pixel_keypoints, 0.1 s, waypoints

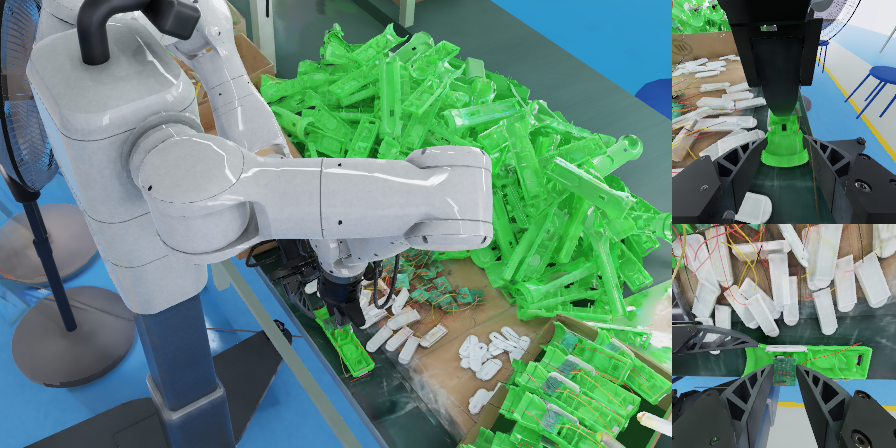R -5 170 1360, -6 64 77, 48 69 -54, 26. L -22 156 1405, 39 92 -8, -88 34 -33, 53. Camera 1141, 0 -70 -71

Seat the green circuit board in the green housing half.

R500579505494633499500646509 L463537500481630505495621495
